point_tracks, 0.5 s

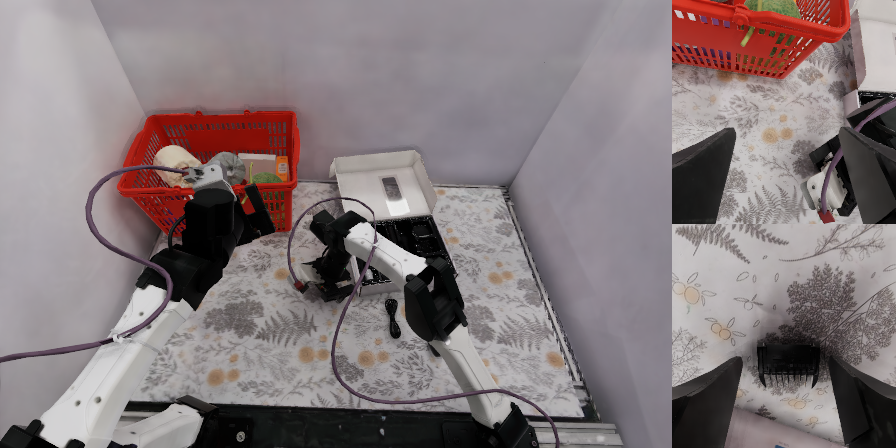R -15 179 925, -35 76 55, -56 -64 53, 72. L -185 -10 709, -2 -47 88, 95 -27 -12, 85. Camera 858, 2 -62 -79
0: (346.5, 259.0, 0.859)
1: (339.9, 303.0, 0.901)
2: (321.2, 277.8, 0.949)
10: (232.2, 250.1, 0.603)
11: (270.2, 212.1, 0.703)
12: (223.5, 225.8, 0.716)

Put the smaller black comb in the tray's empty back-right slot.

0: (346.7, 257.6, 0.862)
1: (339.2, 300.9, 0.906)
2: (321.0, 275.2, 0.953)
10: (232.2, 250.0, 0.603)
11: (270.2, 212.1, 0.703)
12: (223.5, 225.8, 0.716)
